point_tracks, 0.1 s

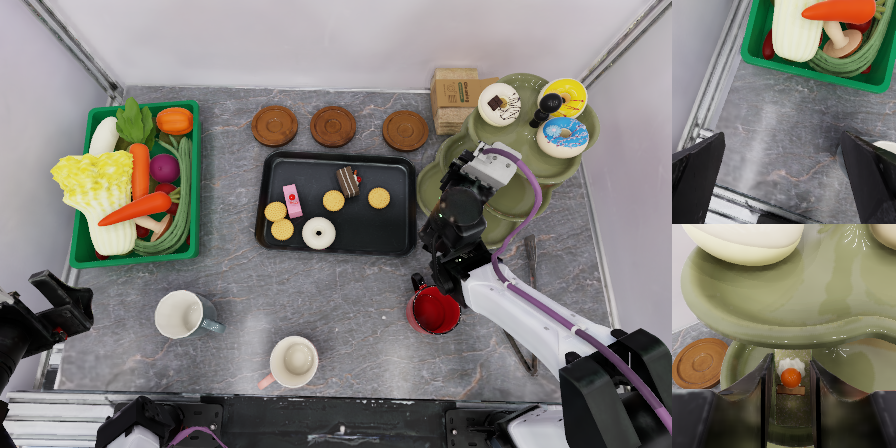R 256 -111 647, 55 -78 30, 84 52 -17, 25. L -419 116 532, -27 -51 82, 94 -32 11, 92. Camera 766, 0 -31 -95
0: (449.5, 213.8, 0.610)
1: (468.8, 155.5, 0.650)
2: (491.7, 168.0, 0.643)
10: (12.1, 372.3, 0.434)
11: (88.9, 290.2, 0.539)
12: (10.0, 316.2, 0.526)

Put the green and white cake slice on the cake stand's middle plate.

0: (449.6, 213.8, 0.610)
1: (471.3, 156.8, 0.650)
2: (489.1, 166.6, 0.644)
10: (12.1, 372.2, 0.434)
11: (88.9, 290.2, 0.538)
12: (10.1, 316.1, 0.526)
